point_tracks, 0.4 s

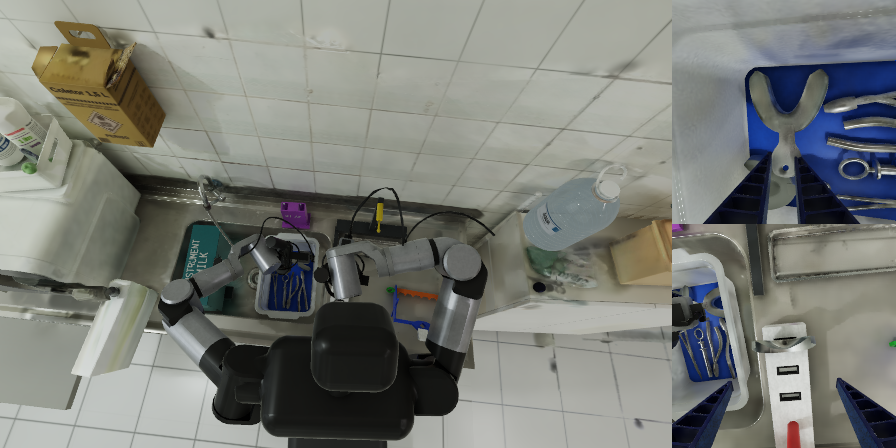R 19 167 1065, 0 13 99, 99 17 -2, 92. L -172 140 1306, 25 18 95, -6 98 -17, 21. Camera 1326, 1 -37 -93
0: (342.6, 277.6, 0.946)
1: (324.7, 273.4, 1.066)
2: (359.3, 279.4, 1.064)
10: (279.2, 257.1, 1.192)
11: (291.5, 265.2, 1.302)
12: (292.4, 254.6, 1.310)

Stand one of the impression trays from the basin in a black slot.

0: (342.6, 277.6, 0.946)
1: (324.7, 273.5, 1.066)
2: (359.3, 279.4, 1.064)
10: (275.1, 251.1, 1.116)
11: (288.9, 257.2, 1.228)
12: (289.4, 251.7, 1.232)
